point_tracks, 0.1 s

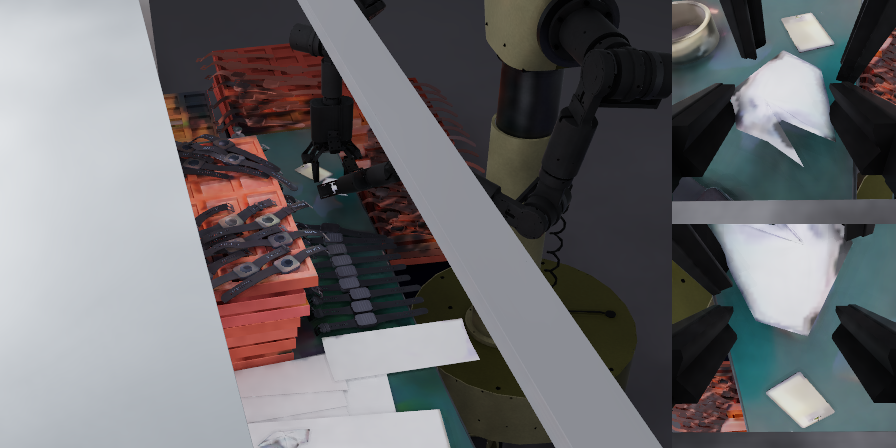R -10 -112 2400, 0 82 58, -99 9 -14, 62. L 0 -86 2366, -40 7 91, 87 -28 40, 59. Base. Camera 1364, 0 -82 -58
0: (331.7, 132.5, 2.331)
1: (348.6, 175.1, 2.406)
2: (314.5, 178.1, 2.394)
10: (357.3, 181.3, 2.256)
11: (350.5, 182.6, 2.382)
12: (321.0, 191.5, 2.350)
base: (0.000, 0.000, 0.000)

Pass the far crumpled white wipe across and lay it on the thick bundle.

0: (331.5, 131.2, 2.332)
1: (348.8, 173.8, 2.407)
2: (314.0, 176.9, 2.396)
10: (357.7, 181.9, 2.252)
11: (350.2, 183.3, 2.377)
12: (321.6, 192.0, 2.346)
